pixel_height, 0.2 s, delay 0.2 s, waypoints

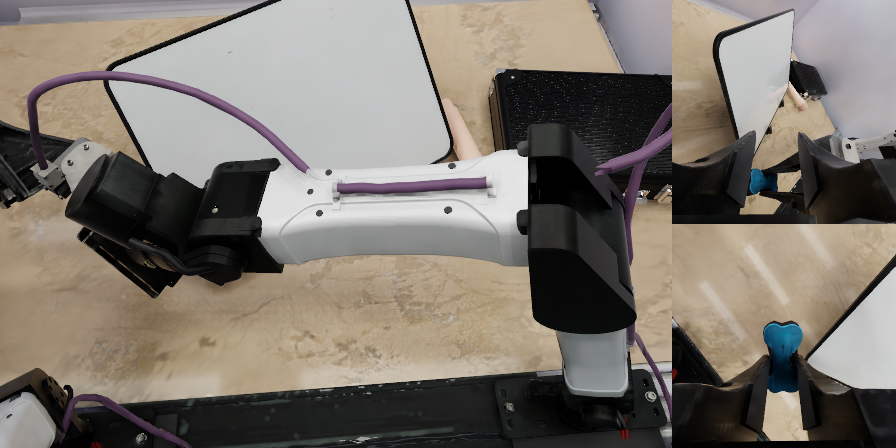R -207 563 283, -61 69 40, 52 -3 85, 27. L -265 452 345, 65 12 75, 59 -70 -41, 44. Camera 706, 1 87 50, 100 -1 0

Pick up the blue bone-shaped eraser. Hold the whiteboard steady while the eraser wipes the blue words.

R157260137499498495494 L066144260498497499501
